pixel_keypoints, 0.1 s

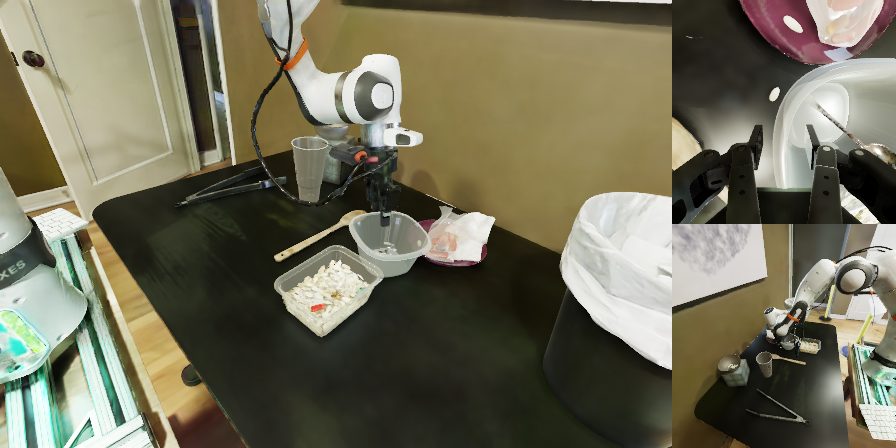R 106 -11 804, 4 95 31, 31 29 -91, 43. Camera 496, 6 -83 -55

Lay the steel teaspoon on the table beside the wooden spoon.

R545380469536456466549464477
